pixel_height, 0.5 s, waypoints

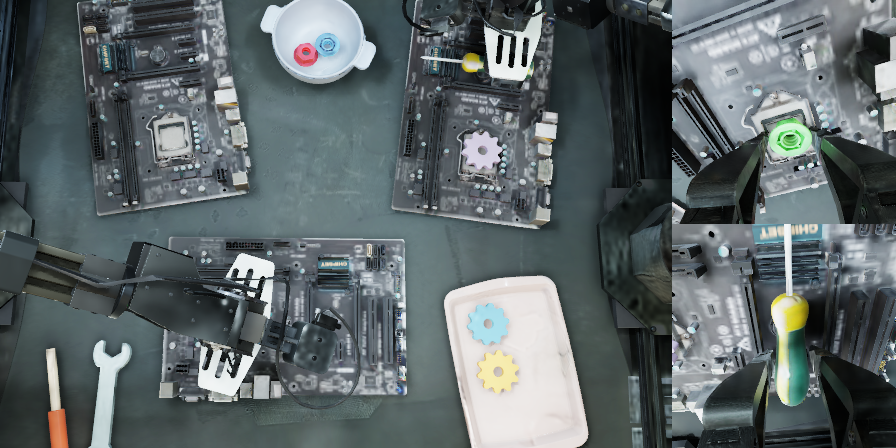R 246 830 380, 5 100 -4, 17 3 99, 26. L -101 835 32, -5 100 1, -27 -1 -96, 32. Camera 865, 3 98 19, 100 -3 0

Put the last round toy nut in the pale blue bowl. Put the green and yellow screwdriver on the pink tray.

R507054078501496502474 L235314080500501499468
